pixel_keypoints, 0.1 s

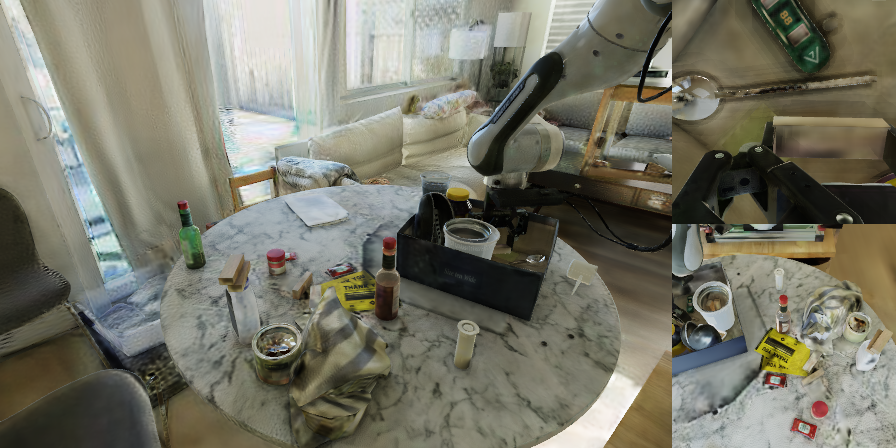R 392 64 937, 3 93 37, -100 5 -6, 75. Camera 526, -2 -89 -46

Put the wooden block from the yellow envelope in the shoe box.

R663473504667541503645542505
